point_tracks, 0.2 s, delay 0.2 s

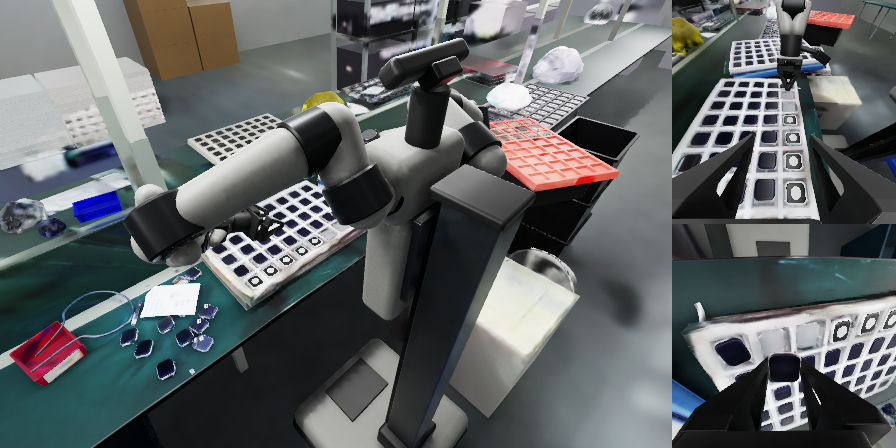R 12 -31 1116, -19 84 50, -75 20 -63, 37. L -171 -14 938, 65 -6 75, 69 47 -56, 67. Camera 791, 0 -77 -64
0: (347.5, 180.8, 1.056)
1: (346.1, 212.9, 1.134)
2: (333.1, 216.1, 1.098)
10: (234.4, 221.4, 0.847)
11: (282.6, 226.5, 0.914)
12: (264.0, 211.9, 0.962)

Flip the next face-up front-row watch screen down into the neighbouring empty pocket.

0: (346.5, 172.6, 1.036)
1: (332.3, 208.4, 1.075)
2: (328.2, 207.7, 1.059)
10: (235.9, 225.5, 0.855)
11: (285.3, 224.0, 0.912)
12: (266.3, 209.3, 0.962)
